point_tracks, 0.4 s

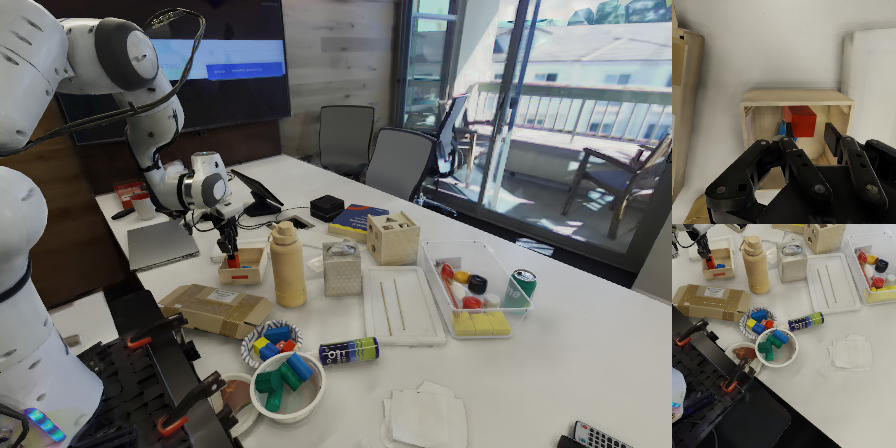R -344 96 1089, 6 85 52, -2 -52 85, 41. Camera 655, -2 -89 -46
0: (224.5, 221.9, 1.027)
1: (230.6, 258.2, 1.063)
2: (235.1, 247.3, 1.115)

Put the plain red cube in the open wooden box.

0: (221.3, 211.1, 1.001)
1: (227.0, 249.0, 1.035)
2: (231.8, 238.7, 1.087)
